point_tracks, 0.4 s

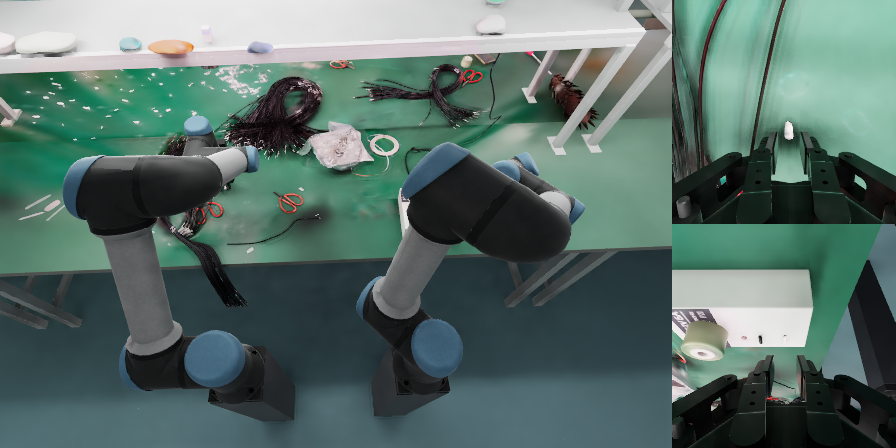R 305 -44 1111, -70 38 60, 0 85 -53, 22. L -413 -139 1305, 1 53 85, 99 -14 8, 21. Camera 1049, -1 -53 -85
0: (468.9, 193.5, 1.039)
1: (432.4, 204.6, 1.122)
2: (434.4, 215.6, 1.100)
10: (214.0, 164.0, 1.204)
11: (229.3, 185.4, 1.307)
12: (218.0, 186.8, 1.304)

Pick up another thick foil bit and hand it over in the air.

0: (468.9, 193.6, 1.039)
1: (432.3, 204.7, 1.123)
2: (434.3, 215.7, 1.100)
10: (214.3, 165.1, 1.206)
11: (229.5, 186.5, 1.309)
12: (218.2, 187.9, 1.306)
